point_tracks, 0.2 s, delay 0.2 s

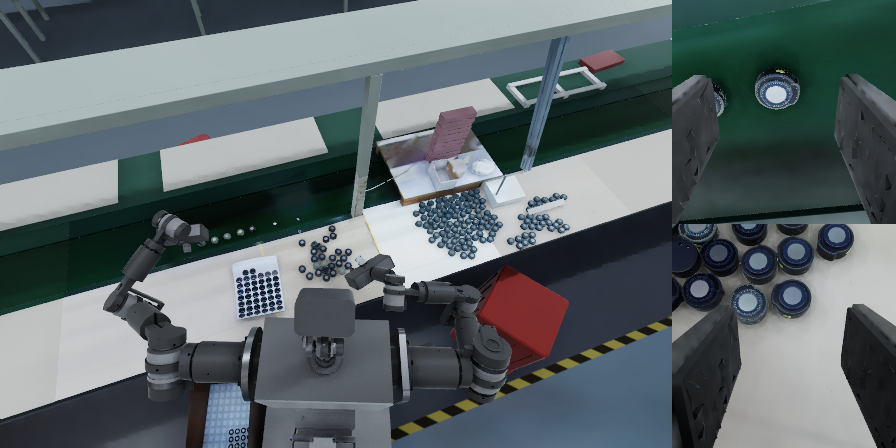R 77 164 1283, -32 1 95, 83 -47 29, 37. L -563 75 1350, -5 30 95, -99 12 -9, 43. Camera 1278, 1 -52 -86
0: (369.8, 271.2, 1.170)
1: (350.3, 271.1, 1.275)
2: (362.6, 263.5, 1.291)
10: (182.9, 234.8, 1.235)
11: (186.3, 243.8, 1.347)
12: (202.5, 241.8, 1.352)

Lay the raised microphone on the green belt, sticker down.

done
